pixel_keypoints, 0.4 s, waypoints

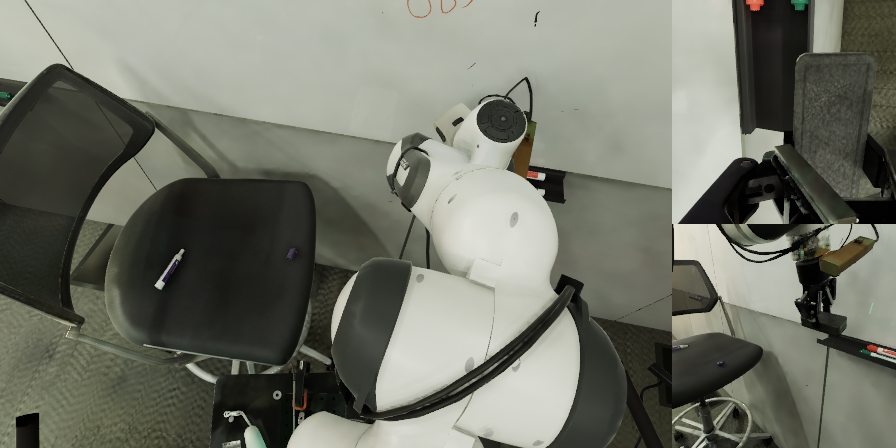R 261 -108 968, 8 11 99, -21 97 -9, 47. Camera 1009, 0 -45 -89

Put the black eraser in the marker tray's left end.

R641399503629410500628428505
